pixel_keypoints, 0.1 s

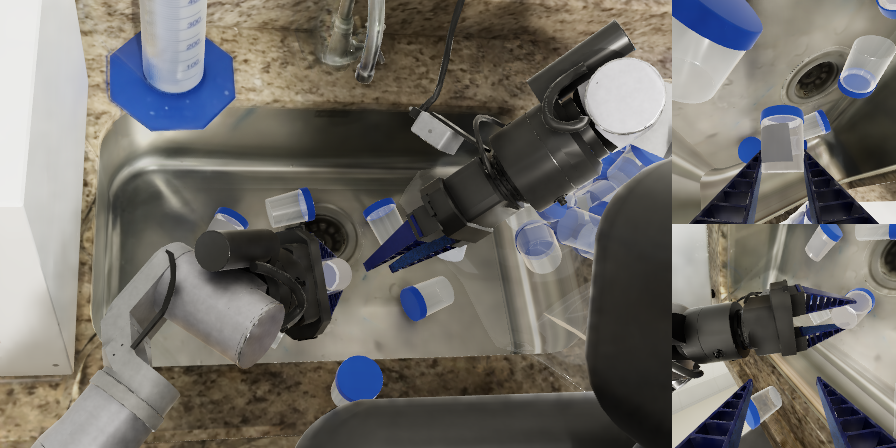R 51 41 830, -80 48 36, 45 8 89, 65. L -5 62 961, 35 -2 94, -18 -98 5, 39. Camera 954, 17 -44 -88

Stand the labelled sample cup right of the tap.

R638437523519490532563543515 L459593485500542482492600493
